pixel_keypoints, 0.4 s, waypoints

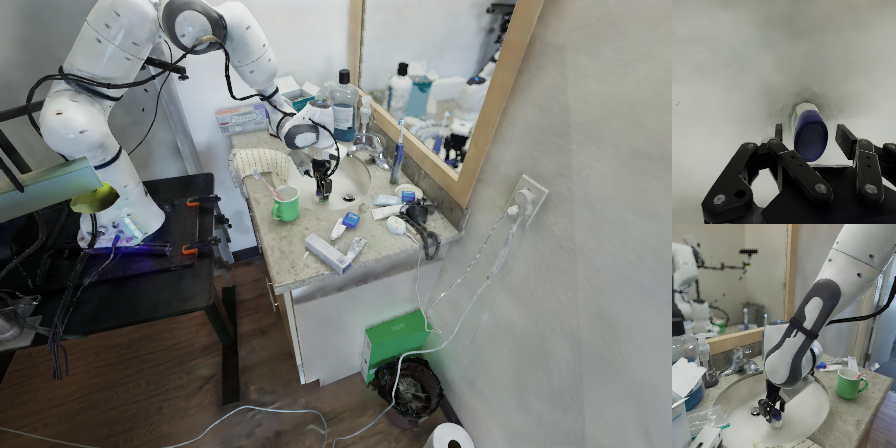R -52 -120 1205, -1 73 69, -38 -64 67, 64. Camera 658, 1 -72 -69

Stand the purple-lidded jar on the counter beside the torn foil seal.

R487418508490466512484449505
